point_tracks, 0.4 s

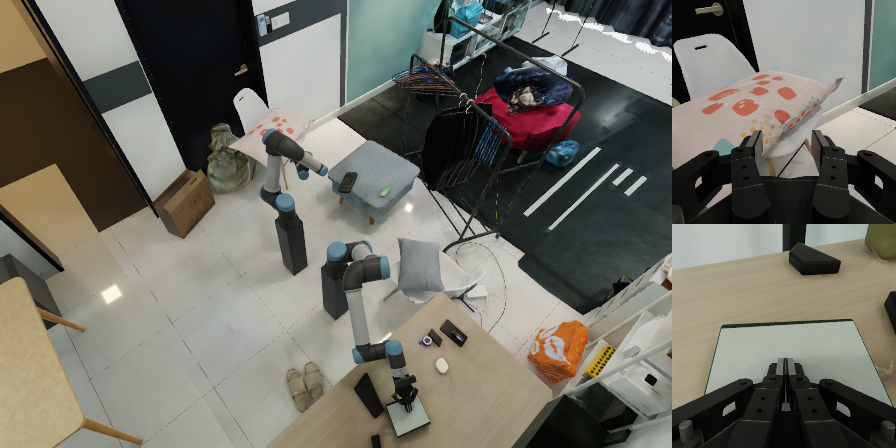R 330 840 1762, 23 97 -5, -96 22 -17, 1. L -289 -514 2914, -22 -61 76, 97 -5 24, 43. Camera 2728, 0 -60 -80
0: (402.1, 381.9, 1.769)
1: (410.6, 407.3, 1.764)
2: (406.2, 408.7, 1.760)
10: (300.1, 163.6, 2.823)
11: (301.8, 155.8, 2.922)
12: (293.6, 155.8, 2.906)

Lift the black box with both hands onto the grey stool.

0: (402.3, 380.4, 1.774)
1: (410.5, 405.7, 1.770)
2: (406.4, 407.1, 1.767)
10: (300.1, 163.6, 2.822)
11: (301.8, 155.8, 2.921)
12: (293.6, 155.8, 2.906)
